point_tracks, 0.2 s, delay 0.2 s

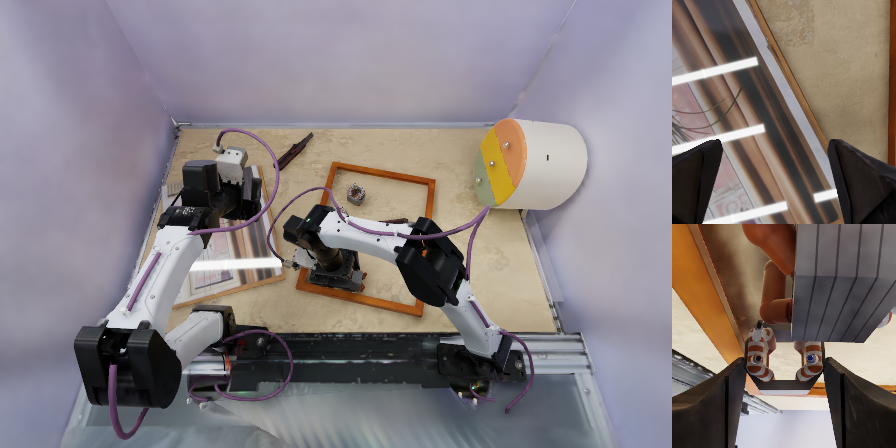R 42 141 856, 20 54 82, 21 -84 51, 55. L -235 -53 816, 15 -33 93, 98 18 -9, 78. Camera 856, 0 -48 -88
0: (343.4, 256.8, 0.758)
1: (349.2, 291.5, 0.837)
2: (354.4, 265.0, 0.875)
10: (218.5, 218.0, 0.704)
11: (260.6, 206.1, 0.811)
12: (223.2, 199.4, 0.821)

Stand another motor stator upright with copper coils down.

0: (365.7, 242.6, 0.730)
1: (349.6, 269.1, 0.822)
2: (351.4, 256.9, 0.840)
10: (218.5, 217.9, 0.704)
11: (260.6, 206.0, 0.811)
12: (223.1, 199.3, 0.821)
